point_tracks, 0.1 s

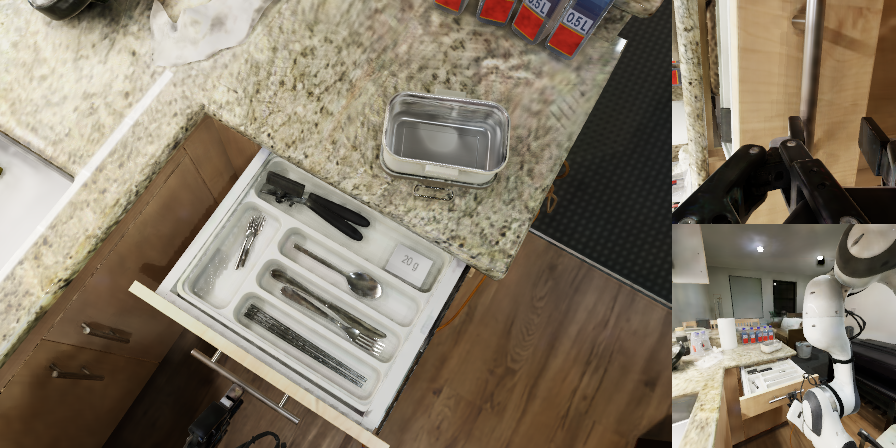R -158 274 841, 51 -63 58, -17 59 79, 38. Camera 794, 0 -32 -95
0: (183.7, 466.6, 0.771)
1: (235.8, 391.9, 0.818)
2: (235.2, 404.4, 0.864)

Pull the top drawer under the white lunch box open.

0: (167.4, 490.5, 0.744)
1: (221.4, 407.0, 0.774)
2: (221.0, 425.8, 0.852)
